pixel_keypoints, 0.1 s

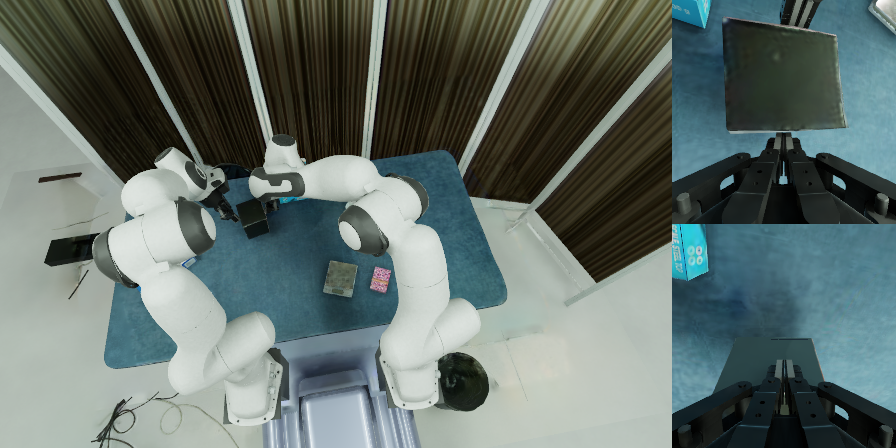R -247 -56 1293, -28 58 76, 37 80 -48, 1. L -366 -23 1281, 44 55 71, 34 63 -70, 1. Camera 1233, -1 -50 -87

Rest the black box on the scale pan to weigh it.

R450458473442488472443492476 L397469476419502479418499473
